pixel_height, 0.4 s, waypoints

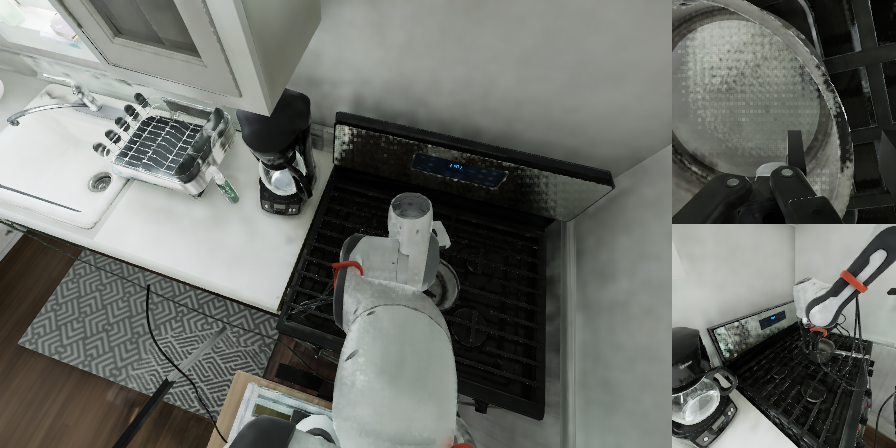R 192 795 198, 18 98 -11, -82 21 53, 41. Camera 902, -1 92 40, 100 1 0

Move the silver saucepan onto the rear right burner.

R407272094500500500499
